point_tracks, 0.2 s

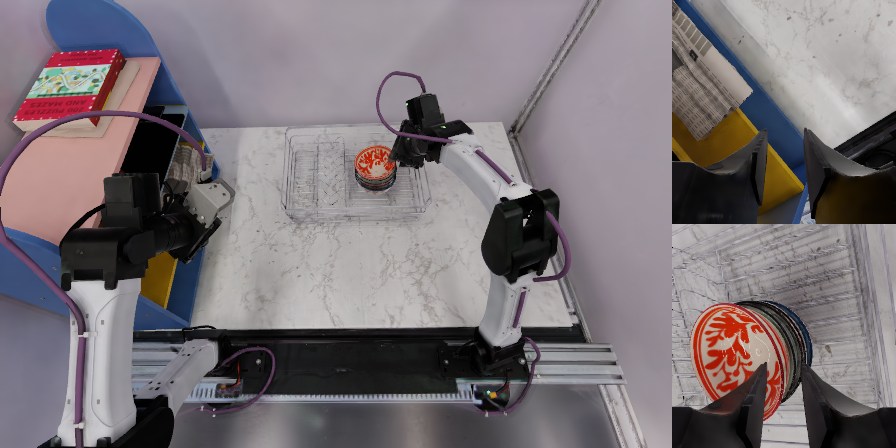R 165 -175 902, -13 -17 98, 92 34 18, 28. L -271 22 659, 20 -14 97, 72 69 -5, 29. Camera 858, -3 -50 -87
0: (412.9, 157.6, 0.785)
1: (389.2, 155.5, 0.898)
2: (405.1, 162.2, 0.906)
10: (153.9, 247.9, 0.543)
11: (207.1, 243.9, 0.658)
12: (189.4, 226.5, 0.660)

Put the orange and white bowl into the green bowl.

0: (413.8, 157.3, 0.780)
1: (390.0, 156.3, 0.893)
2: (406.1, 163.0, 0.901)
10: (153.8, 248.0, 0.543)
11: (207.1, 244.0, 0.658)
12: (189.4, 226.6, 0.660)
